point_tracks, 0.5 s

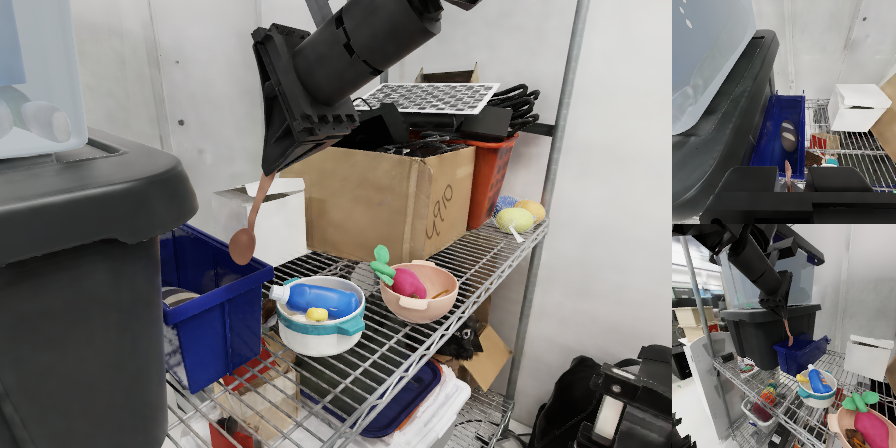R -62 -57 399, -71 31 63, 59 -22 78, 3. Camera 358, 0 -93 -36
0: (364.6, 105.9, 0.323)
1: (265.0, 167.4, 0.390)
2: (281.4, 165.0, 0.407)

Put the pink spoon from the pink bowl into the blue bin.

0: (294.2, 163.5, 0.364)
1: (220.6, 217.8, 0.433)
2: (235.5, 214.5, 0.448)
